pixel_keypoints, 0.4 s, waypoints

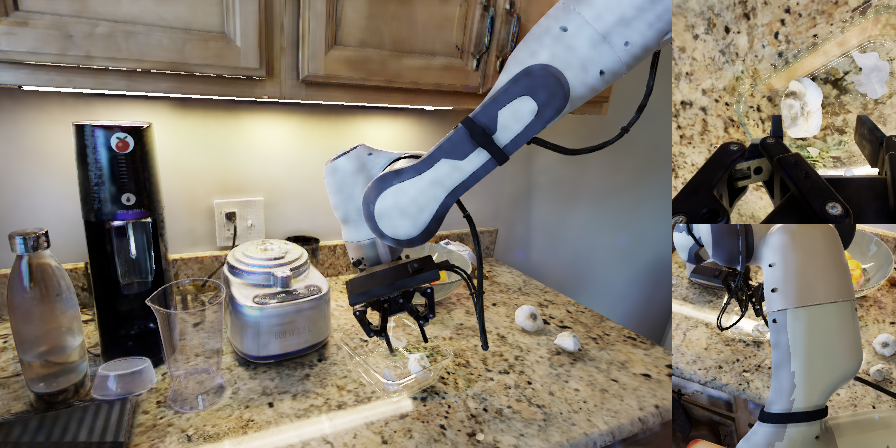R 125 206 649, 34 90 26, -94 33 10, 56. Camera 465, 5 -95 -30

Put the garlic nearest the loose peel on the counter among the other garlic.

R562627523602699527559720527
